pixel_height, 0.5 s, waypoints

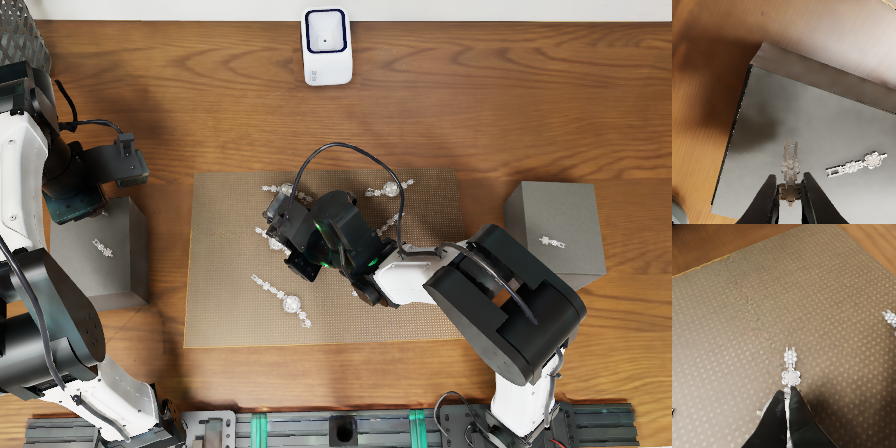R -68 870 310, -72 59 36, 45 0 89, 2. L -327 756 312, 0 100 -2, 47 -1 -88, 11. Camera 903, 3 93 36, 100 -3 0

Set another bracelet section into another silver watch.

R283243019499500499500 L112196154500457503496
